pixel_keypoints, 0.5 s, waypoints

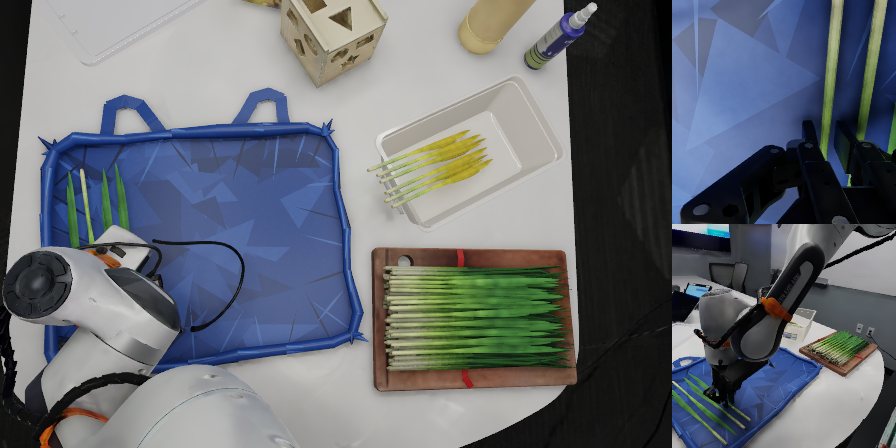R -354 121 783, -16 18 97, -96 19 -19, 20. Camera 853, 15 -17 -97

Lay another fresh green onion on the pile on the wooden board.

R271599460302601463290605468
